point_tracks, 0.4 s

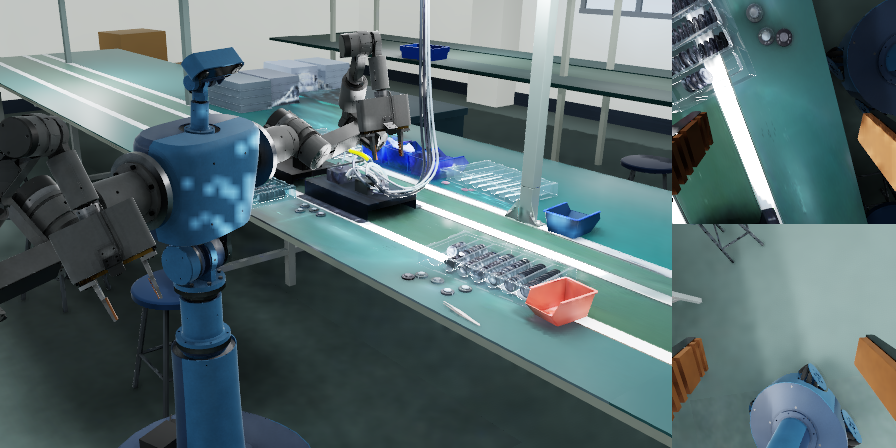R -316 123 1158, 43 90 8, -87 44 -23, 68. L 138 -188 1964, 12 98 16, -94 17 -29, 68. Base. Camera 815, 0 -94 -34
0: (100.1, 233.8, 1.149)
1: (160.9, 289.5, 1.168)
2: (108.7, 315.4, 1.148)
10: (382.8, 108.3, 1.944)
11: (372.6, 155.9, 1.951)
12: (403.0, 151.2, 1.977)
base: (0.000, 0.000, 0.000)

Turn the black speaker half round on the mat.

0: (100.2, 233.6, 1.149)
1: (160.9, 289.2, 1.168)
2: (108.8, 315.2, 1.148)
base: (0.003, -0.008, -0.005)
